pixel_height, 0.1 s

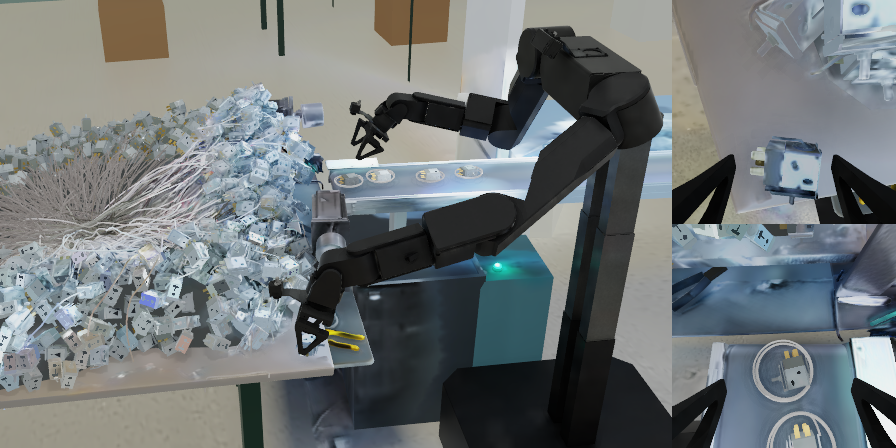R 62 960 2210, -66 75 -7, -12 -1 99, 99. L -60 1001 1357, -32 95 -2, 9 5 99, 74. Camera 1031, 0 48 88, 100 0 0

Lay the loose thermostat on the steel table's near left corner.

R357149071500500500501 L306339030500500500501
